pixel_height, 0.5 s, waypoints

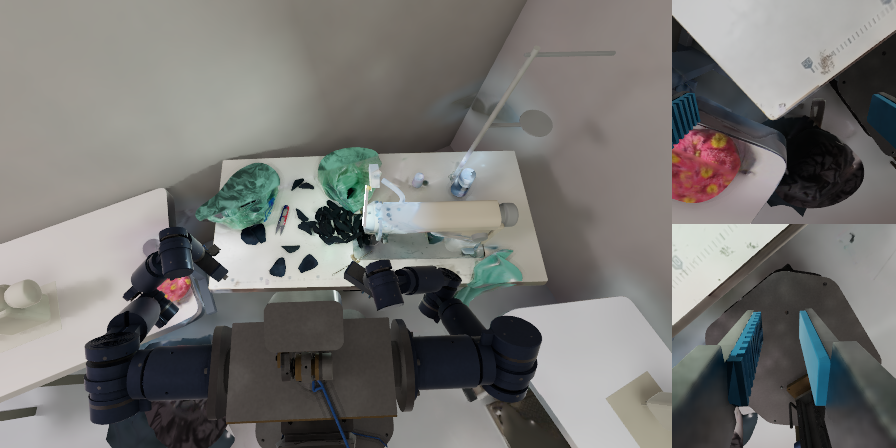R 109 1139 216, 0 100 -1, 83 0 -55, 21. L -381 1109 290, 1 100 0, 79 0 -62, 92. Camera 1238, 1 93 37, 100 -1 0

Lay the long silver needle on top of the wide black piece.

R342272039499544500499 L214268128500500500499
